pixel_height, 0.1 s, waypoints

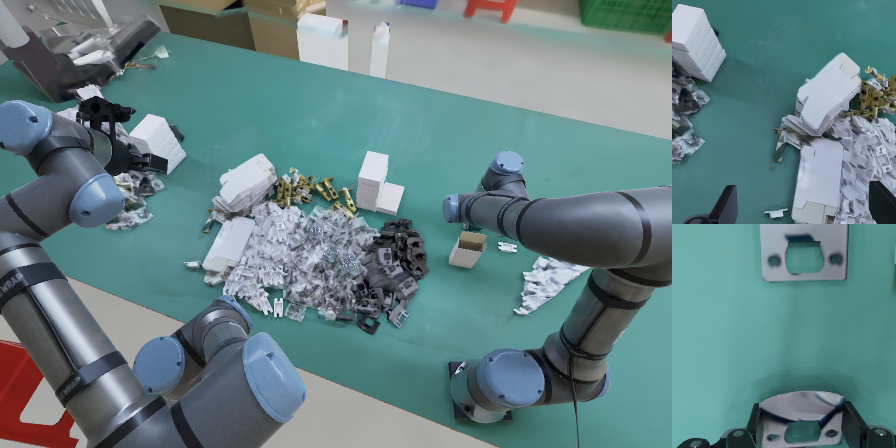R 441 1038 653, 0 100 5, -22 5 -97, 57. L -437 618 534, 4 87 49, 100 -1 -6, 88. Camera 1057, -1 85 53, 100 2 0

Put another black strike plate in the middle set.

R472222016500500500483
